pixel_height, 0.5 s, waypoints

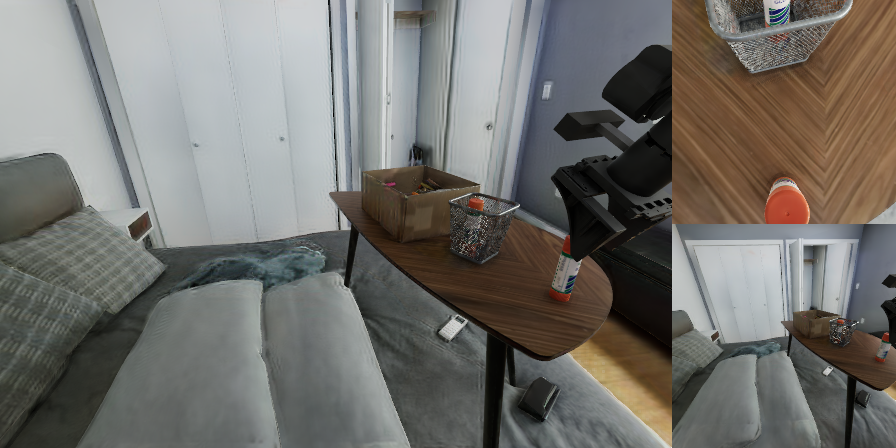R 358 214 388, -20 86 47, 92 0 39, 71. Camera 316, -1 40 92, 100 2 0

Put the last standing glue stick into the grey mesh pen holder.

R579245095505500502474
